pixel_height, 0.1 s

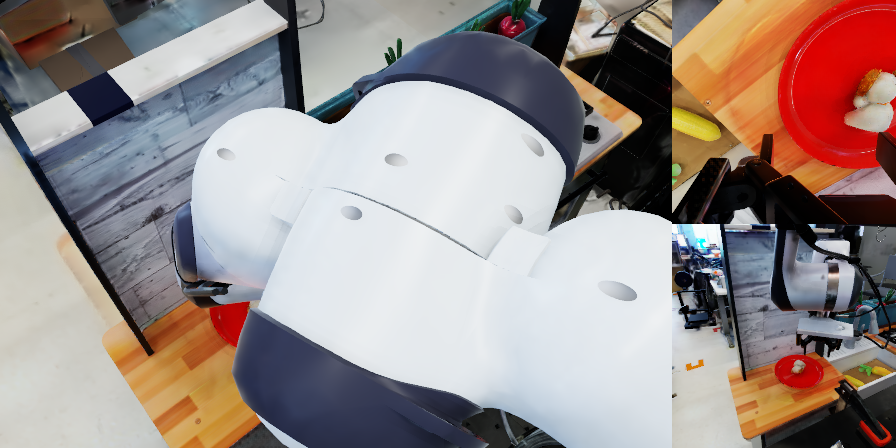R -62 837 480, -1 99 14, -100 -1 -4, 76. Camera 1038, 0 83 57, 100 0 0

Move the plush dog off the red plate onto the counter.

R275276195497508501499
